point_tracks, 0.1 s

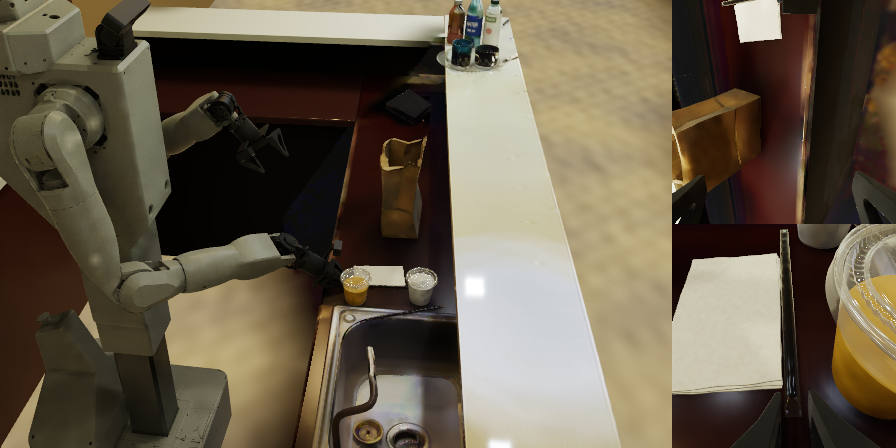R 31 169 2058, 85 48 24, -9 56 -82, 17. L -178 -178 2041, 62 68 38, -77 46 44, 89. Base. Head 0 38. Camera 1495, 0 -83 -56
0: (311.1, 263.6, 2.030)
1: (347.4, 279.0, 2.073)
2: (346.4, 287.0, 2.043)
10: (245.0, 130.4, 1.994)
11: (259.4, 170.6, 2.065)
12: (287.6, 151.6, 2.016)
base: (0.000, 0.000, 0.000)
head: (0.000, 0.658)

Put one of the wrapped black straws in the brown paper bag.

0: (312.9, 263.3, 2.031)
1: (349.1, 278.7, 2.074)
2: (348.2, 286.7, 2.045)
10: (245.0, 130.4, 1.994)
11: (259.5, 170.6, 2.065)
12: (287.5, 151.8, 2.017)
